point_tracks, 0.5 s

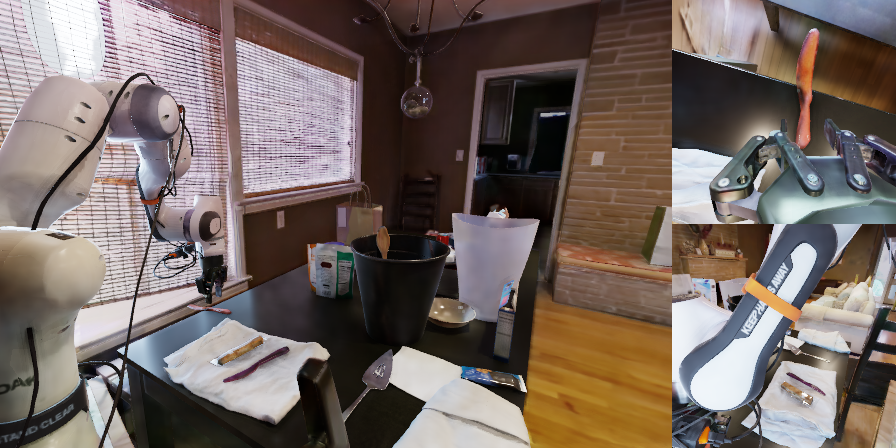R -409 246 1098, -4 97 23, 27 -21 94, 51. Camera 533, 1 -98 -22
0: (212.0, 263.5, 1.071)
1: (206.9, 302.0, 1.065)
2: (220.2, 293.0, 1.132)

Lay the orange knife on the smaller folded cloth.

0: (212.5, 265.5, 1.077)
1: (208.3, 304.0, 1.070)
2: (221.6, 295.0, 1.137)
